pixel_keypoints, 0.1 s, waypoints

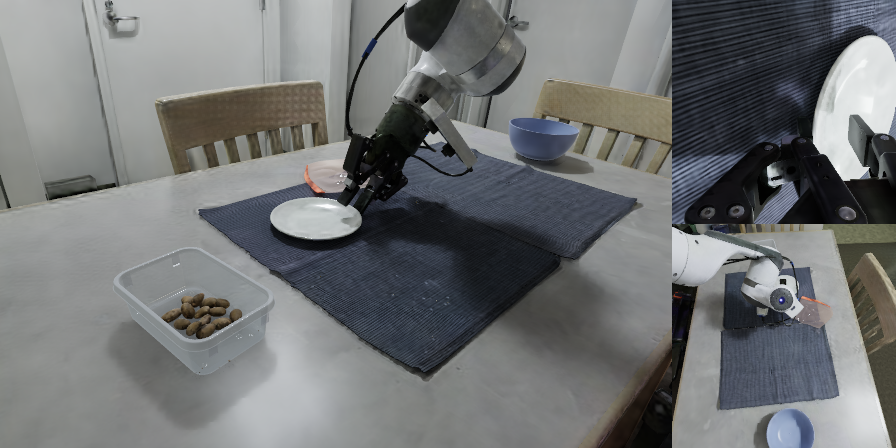R 26 -32 692, -56 83 -2, -59 -41 -70, 33. Camera 314, 5 -89 -46

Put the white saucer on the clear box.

R553378504520482506500457501
